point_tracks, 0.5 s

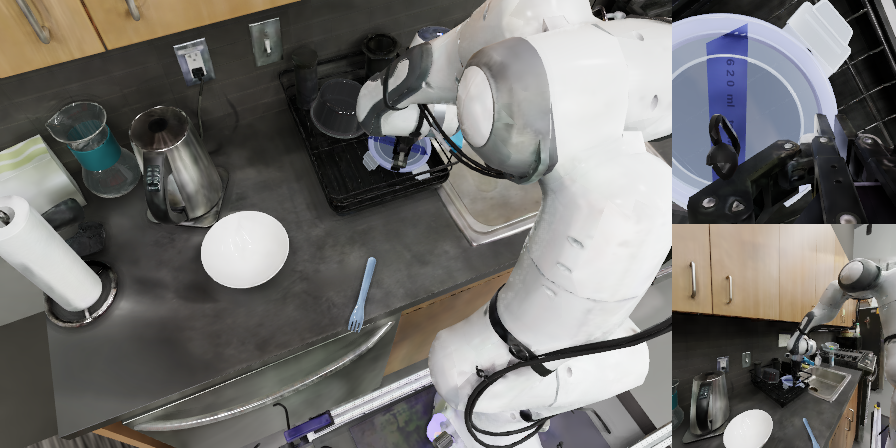R 135 -132 1080, -9 50 86, -21 83 -51, 10. Camera 1070, -1 -51 -86
0: (408.2, 128.2, 0.977)
1: (397.5, 159.4, 1.088)
2: (395.6, 169.7, 1.073)

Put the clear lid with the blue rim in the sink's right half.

0: (394.1, 124.0, 0.961)
1: (384.9, 157.9, 1.069)
2: (380.1, 163.6, 1.059)
